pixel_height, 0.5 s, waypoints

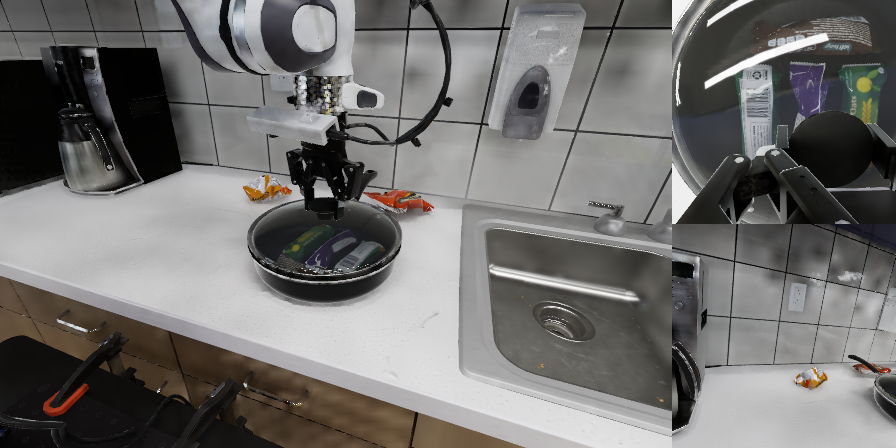R -19 247 518, 0 100 0, -82 0 57, 59. Camera 362, 0 47 88, 100 -1 0

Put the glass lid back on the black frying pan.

R324212110500500501528
